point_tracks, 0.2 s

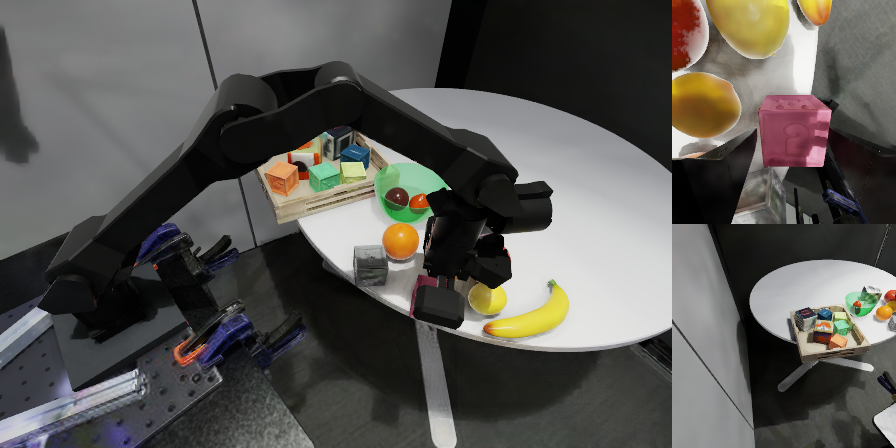R 155 111 536, -1 71 71, -29 67 -68, 65. Camera 501, 0 -71 -70
0: (450.3, 243.3, 0.451)
1: (433.5, 272.0, 0.565)
2: (428.5, 314.9, 0.507)

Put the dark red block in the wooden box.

0: (450.1, 243.3, 0.451)
1: (433.2, 273.5, 0.563)
2: (428.6, 313.3, 0.509)
